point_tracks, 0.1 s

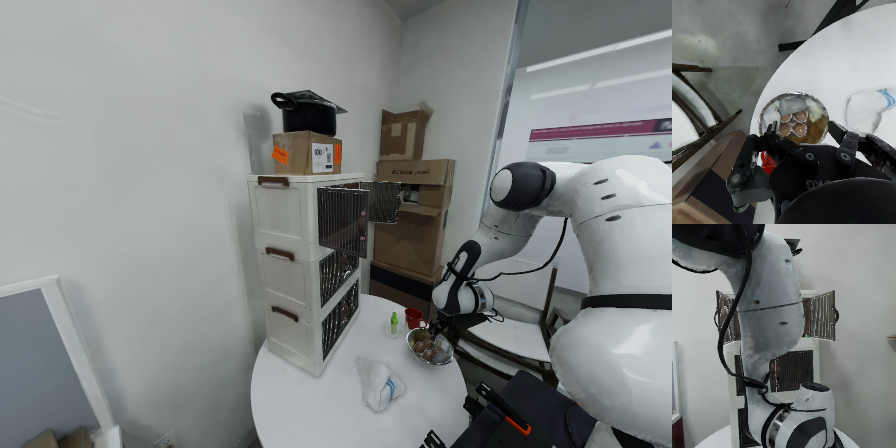R 434 471 801, 0 96 29, -93 10 -35, 87. Camera 831, -2 -96 -26
0: (446.3, 314.2, 0.766)
1: (450.8, 334.2, 0.820)
2: (431.5, 342.2, 0.782)

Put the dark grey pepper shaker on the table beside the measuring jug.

0: (441.0, 314.5, 0.784)
1: (448.9, 335.1, 0.829)
2: (429.7, 344.0, 0.793)
